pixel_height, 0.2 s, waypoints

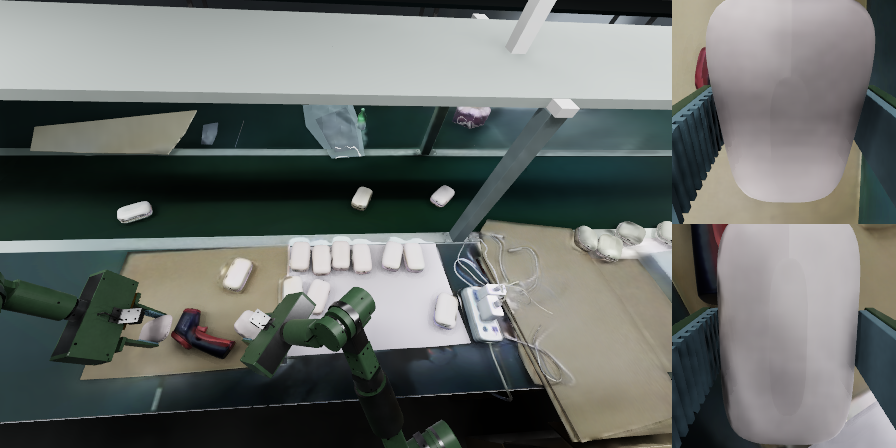R -149 646 149, -57 80 20, 47 11 88, 57. L -373 635 146, 40 92 1, 11 -3 -99, 57. Camera 745, 4 82 57, 100 -5 0

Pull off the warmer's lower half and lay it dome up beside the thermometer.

R256330087494510480459 L142329103498499528459
